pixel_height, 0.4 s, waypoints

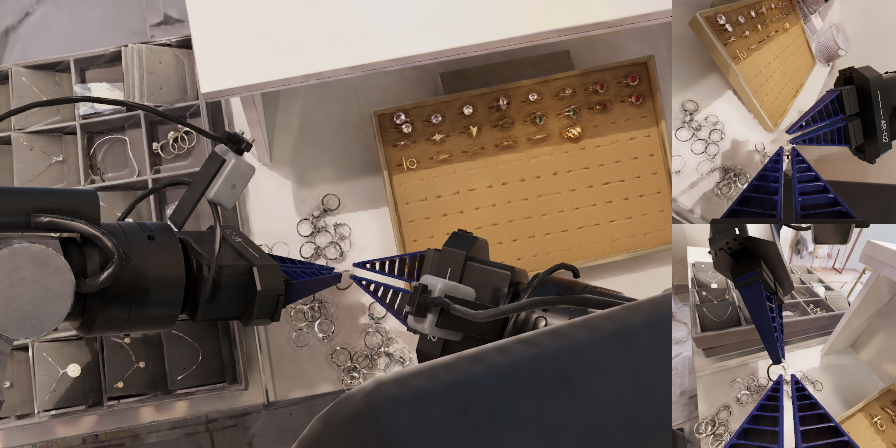R 23 755 133, -86 40 31, 24 -22 94, 10. L -6 750 132, 85 51 15, 51 -68 -53, 10. Camera 875, 0 97 23, 100 0 0

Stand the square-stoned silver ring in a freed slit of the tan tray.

R426261128490500491499 L334268124505504504490
